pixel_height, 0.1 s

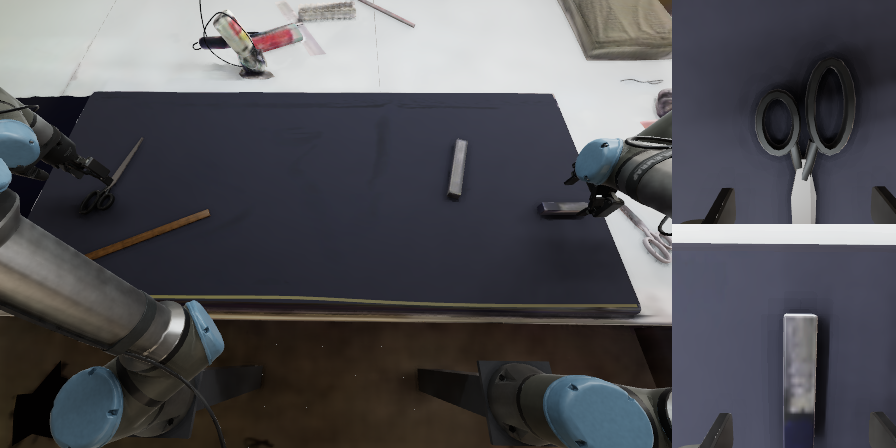R 612 670 380, 0 100 1, 1 1 -100, 88. L -669 678 454, 0 100 0, -97 0 25, 88. Camera 762, -1 91 42, 100 1 0

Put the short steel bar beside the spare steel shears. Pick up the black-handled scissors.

R573201087498502500500 L097180084500500500500
